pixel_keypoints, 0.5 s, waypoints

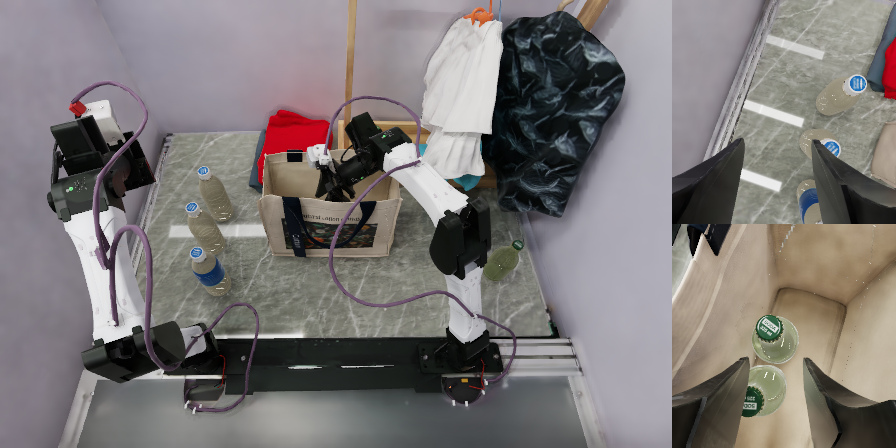R -36 -59 914, -83 46 31, -28 -83 49, 47. L -421 -105 762, -29 -37 88, 94 -30 19, 56. Camera 961, 1 -51 -86

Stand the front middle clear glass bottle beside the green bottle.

R509453537474505535467477530 L283449500317415501274432499
